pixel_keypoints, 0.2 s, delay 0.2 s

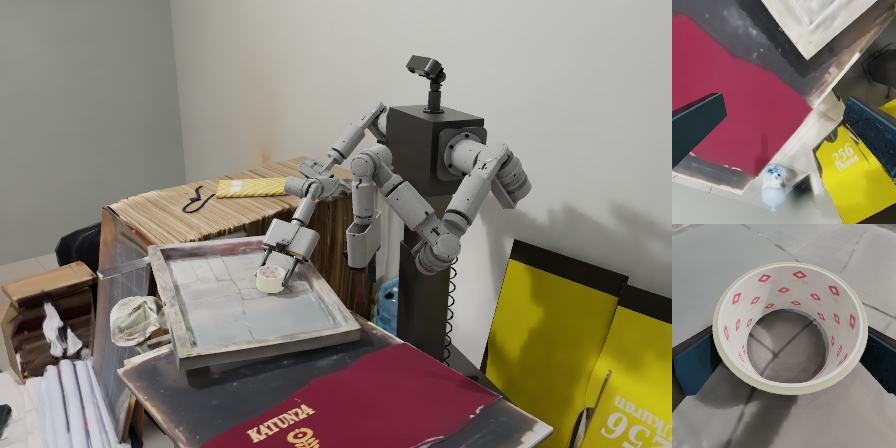R -195 163 1796, -39 84 -37, -90 -27 34, 85. L 77 159 1495, 5 93 37, 32 -37 87, 94. Camera 853, 0 -94 -34

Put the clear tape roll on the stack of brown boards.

R453526499446582502425570497 L529529500
